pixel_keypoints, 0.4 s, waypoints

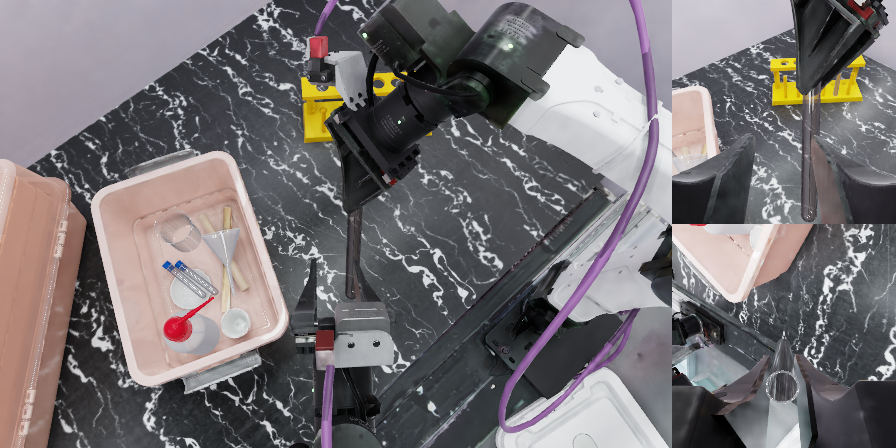R 19 -34 558, -63 42 65, 48 -45 76, 18. L -1 50 515, -5 -96 28, 100 -3 6, 44. Camera 776, 1 -30 -95

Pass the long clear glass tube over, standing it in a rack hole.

R603344513522412541531402513 L444757441484595514422591518
